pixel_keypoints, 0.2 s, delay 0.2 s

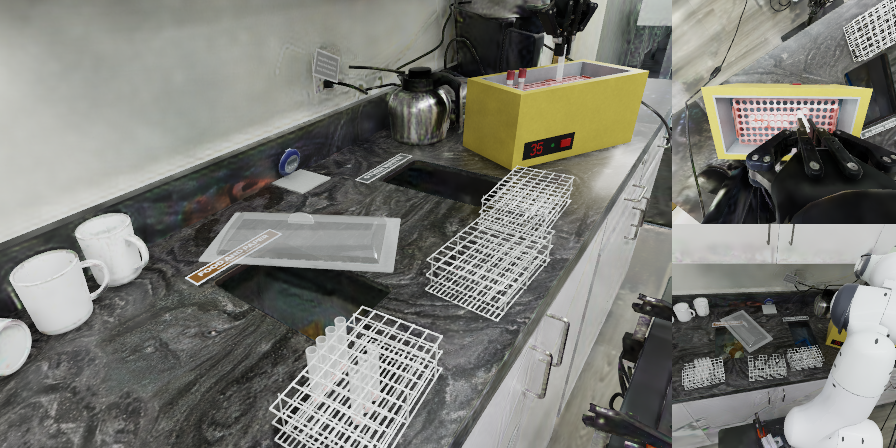R 470 -362 956, 10 87 48, -93 25 -27, 12. Camera 414, -7 -87 -49

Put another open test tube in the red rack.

R733158511726253510719254513
